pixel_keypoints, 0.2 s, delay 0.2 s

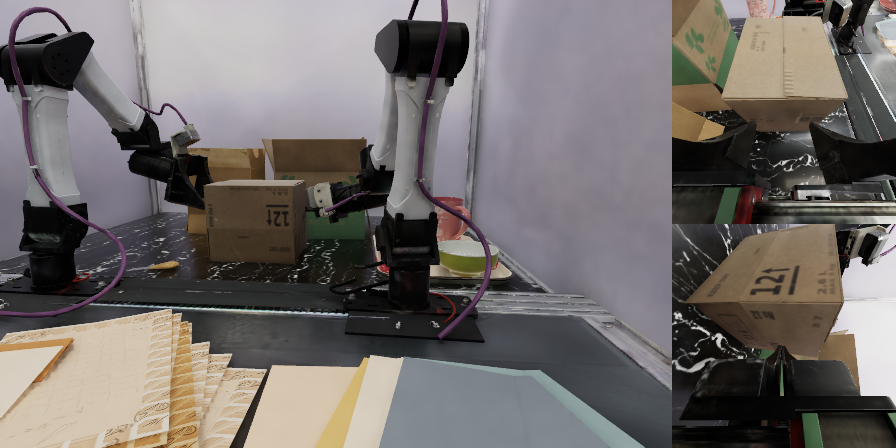R -61 -36 851, -92 17 34, -18 -98 -1, 0. L -298 -58 880, 96 29 -5, -11 20 -97, 86. Camera 250, 0 -98 -20

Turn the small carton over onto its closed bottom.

R522461500473483499472470499 L329441500365468497385458504
